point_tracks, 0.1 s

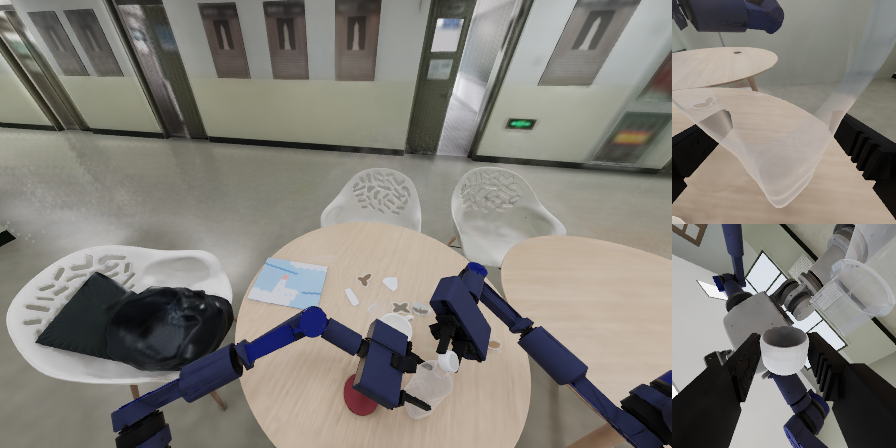R 207 244 422, -60 42 -68, 53 84 5, 32. L 196 353 501, 88 47 -8, -37 56 -74, 73. Base. Camera 725, 0 -79 -61
0: (462.7, 312.1, 0.503)
1: (441.0, 344.9, 0.420)
2: (455.5, 367.9, 0.423)
10: (376.4, 356.5, 0.511)
11: (423.3, 409.4, 0.467)
12: (426.7, 363.4, 0.536)
base: (0.000, 0.000, 0.000)

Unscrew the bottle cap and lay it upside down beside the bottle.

0: (469.5, 313.6, 0.498)
1: (451.9, 353.4, 0.417)
2: (455.6, 362.1, 0.420)
10: (374.8, 363.9, 0.501)
11: (425.3, 399.4, 0.483)
12: (424.0, 372.8, 0.523)
base: (0.000, 0.000, 0.002)
